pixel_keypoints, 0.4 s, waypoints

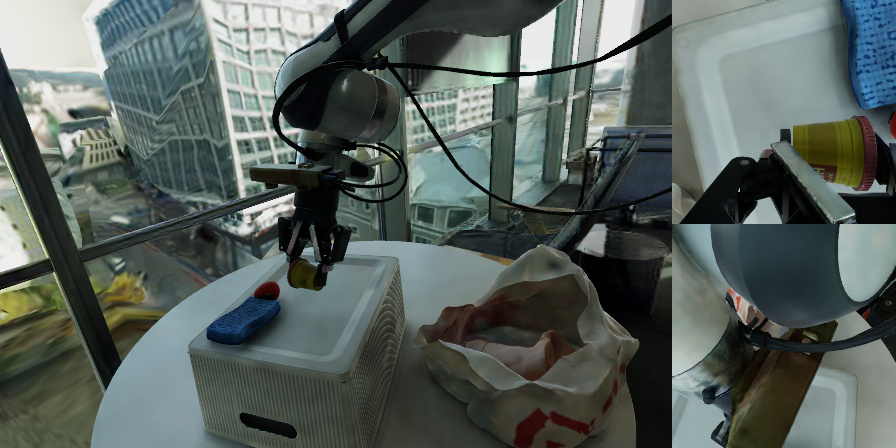R -47 89 601, -11 99 4, -81 -11 58, 52. Camera 498, -11 -93 -34

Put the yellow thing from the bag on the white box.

R471492536472598554457592511
